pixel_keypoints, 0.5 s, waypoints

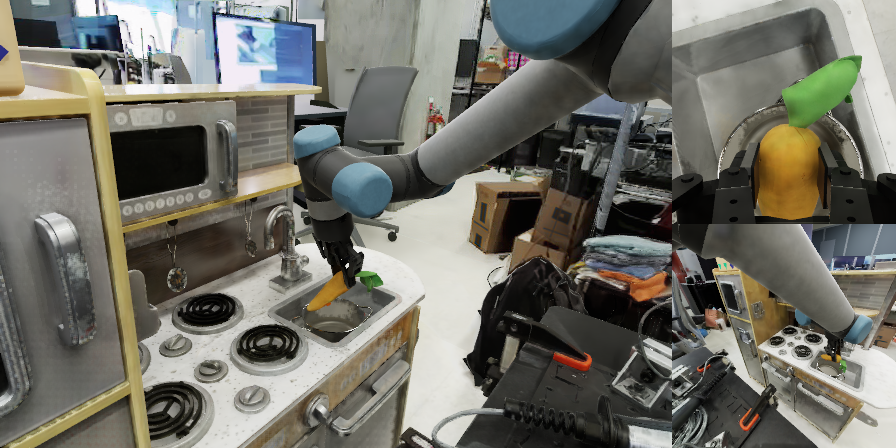R 15 101 859, 17 82 55, 60 36 -72, 31. Camera 541, 5 -93 -35

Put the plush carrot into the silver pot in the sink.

R493558528506617519511623545
